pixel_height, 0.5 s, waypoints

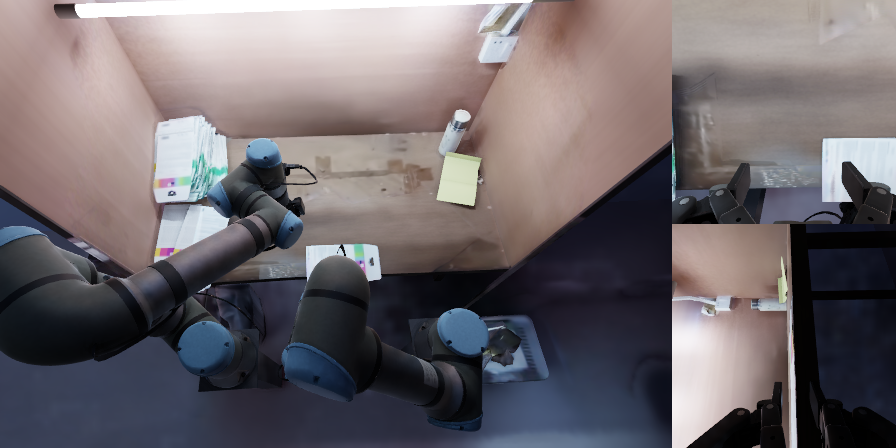R 24 1068 348, 45 0 89, 0 100 0, 30. L -166 917 502, 1 100 0, 100 -1 6, 88. Camera 1068, 0 88 47, 100 0 0

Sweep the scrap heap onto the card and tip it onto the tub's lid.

R334303001500500500501 L281220151500500500500
